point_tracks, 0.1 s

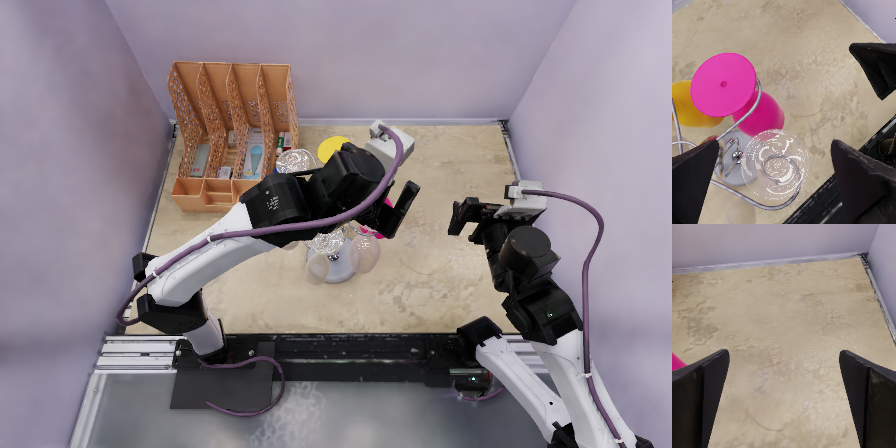R 290 -36 740, 4 -80 60, 100 8 4, 89. L 79 -49 664, 57 -33 75, 76 56 -34, 89. Camera 951, 0 -49 -87
0: (493.8, 257.4, 0.668)
1: (454.0, 204.0, 0.737)
2: (507.3, 208.4, 0.742)
10: (342.5, 217.9, 0.574)
11: (404.6, 213.5, 0.646)
12: (356.3, 181.2, 0.683)

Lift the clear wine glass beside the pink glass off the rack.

10: (343.5, 220.2, 0.567)
11: (406.2, 215.2, 0.639)
12: (357.6, 181.2, 0.673)
